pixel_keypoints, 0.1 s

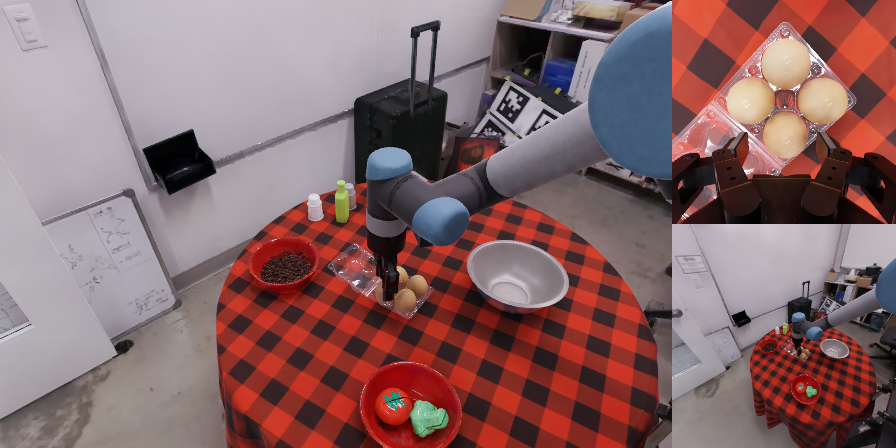R 101 124 895, 4 78 62, 11 61 -78, 63. Camera 712, -4 -79 -62

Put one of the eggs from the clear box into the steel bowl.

R550528503544573499552613505
